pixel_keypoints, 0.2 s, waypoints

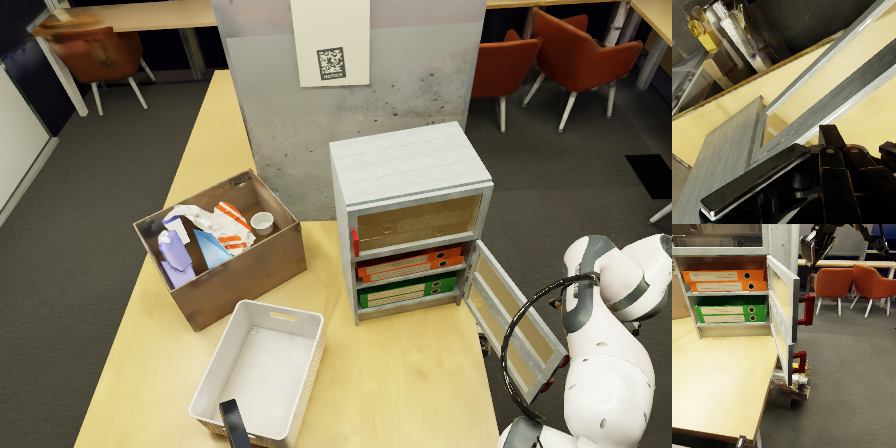R 554 200 1136, -22 45 87, -52 70 -49, 0. Camera 1389, -7 -67 -74

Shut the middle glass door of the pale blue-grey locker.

R739607503706625501704634500
